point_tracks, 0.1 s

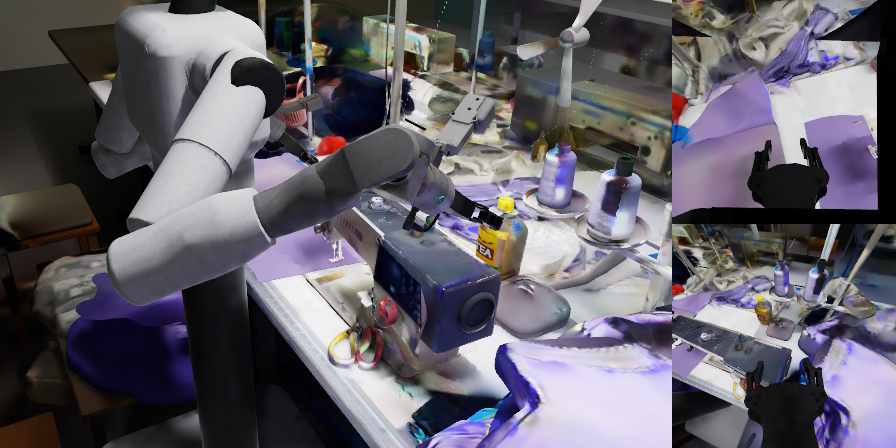R 198 -13 955, 50 22 84, 78 31 -54, 72. L -48 -151 1650, 67 52 53, 30 46 -84, 53. Camera 795, 0 -88 -48
0: (440.6, 194.5, 0.854)
1: (442.5, 206.2, 0.980)
2: (498.4, 224.8, 0.930)
10: (283.6, 137.3, 1.587)
11: (321.2, 170.5, 1.620)
12: (313.2, 159.5, 1.681)

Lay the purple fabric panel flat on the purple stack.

10: (276.5, 155.1, 1.559)
11: (312.0, 189.6, 1.599)
12: (304.9, 179.9, 1.650)
